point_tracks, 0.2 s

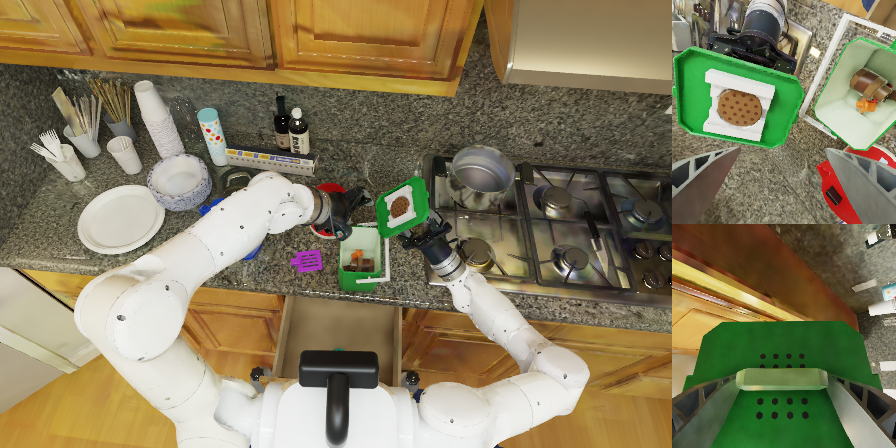R 181 -36 1059, -62 -76 -19, -65 37 66, 64. L 58 -27 1004, 60 5 80, -66 59 46, 71. Camera 1113, 1 -55 -83
0: (432.7, 245.0, 1.082)
1: (418.6, 203.7, 1.032)
2: (393.7, 216.5, 1.087)
10: (329.4, 209.2, 0.908)
11: (346.9, 224.1, 1.025)
12: (372.6, 201.8, 0.982)

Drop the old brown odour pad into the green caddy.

0: (432.7, 245.0, 1.082)
1: (412.2, 207.0, 1.045)
2: (399.6, 213.5, 1.073)
10: (336.0, 204.5, 0.900)
11: (355.6, 217.5, 1.016)
12: (382.6, 197.9, 0.964)
